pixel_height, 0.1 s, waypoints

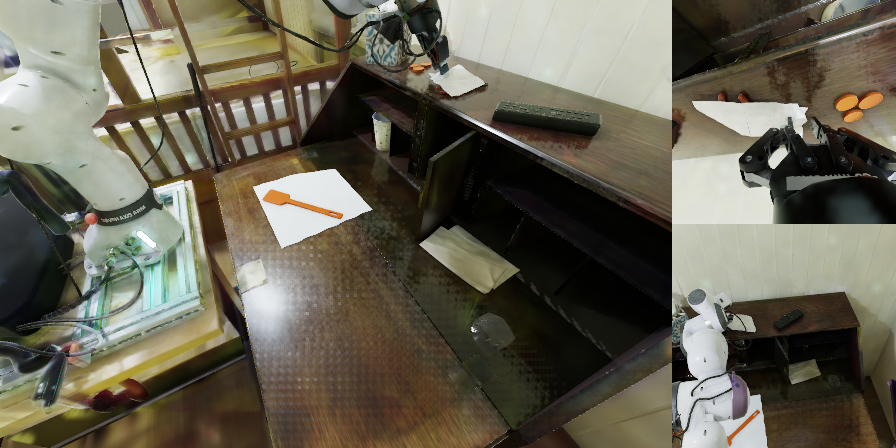R 258 242 806, 48 87 8, -16 0 99, 38. Camera 523, -6 71 70, 100 8 0

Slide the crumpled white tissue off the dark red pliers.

R440069275500500498501
